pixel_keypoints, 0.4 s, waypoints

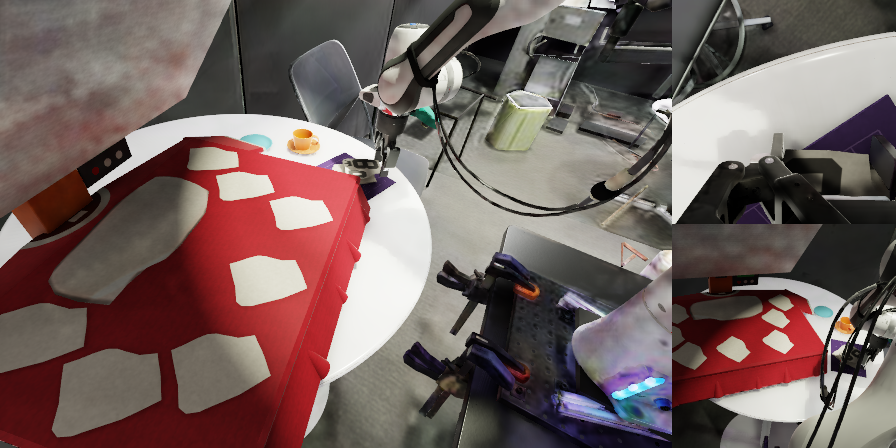R 123 -157 917, -10 71 69, 15 70 -70, 62. Camera 526, 10 -72 -69

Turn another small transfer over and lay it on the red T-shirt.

R563297405549358412556379413
